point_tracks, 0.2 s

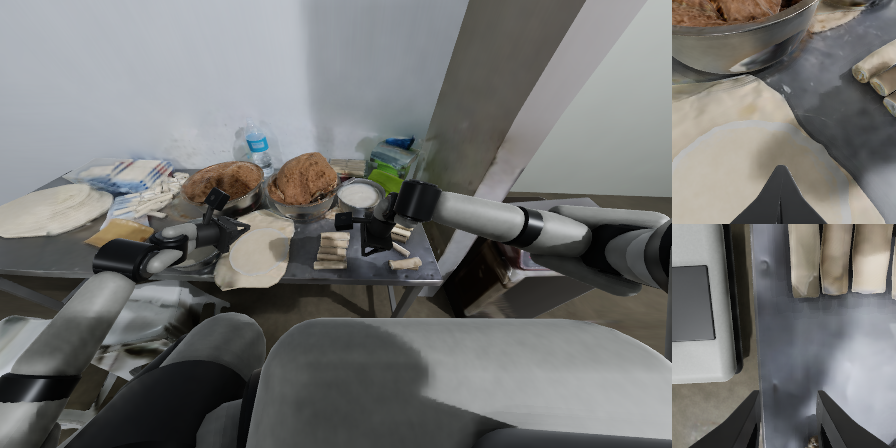R 81 70 549, -25 65 71, 5 -73 68, 27. L -251 11 555, 51 -13 85, 81 42 -42, 0. Base. Camera 565, 0 -69 -72
0: (383.4, 220.5, 0.464)
1: (365.5, 256.4, 0.533)
2: (364.7, 242.7, 0.565)
10: (199.5, 235.3, 0.453)
11: (248.7, 229.3, 0.551)
12: (244.2, 226.2, 0.559)
base: (0.000, 0.000, 0.000)

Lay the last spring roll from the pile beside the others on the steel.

0: (391.0, 220.3, 0.458)
1: (372.1, 257.3, 0.526)
2: (370.8, 243.4, 0.559)
10: (199.6, 235.4, 0.453)
11: (248.8, 229.3, 0.551)
12: (244.3, 226.3, 0.559)
